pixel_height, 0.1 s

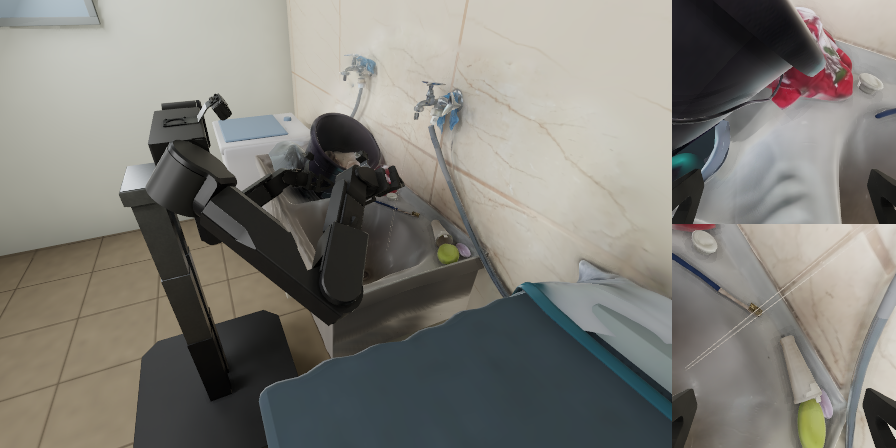R 150 462 846, 65 50 57, 72 -63 -28, 99. L -40 594 1158, 88 33 35, 45 -27 -85, 99. Camera 855, 0 56 83, 100 0 0

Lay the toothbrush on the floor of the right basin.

R397190407488502496500 L326183261500500500501
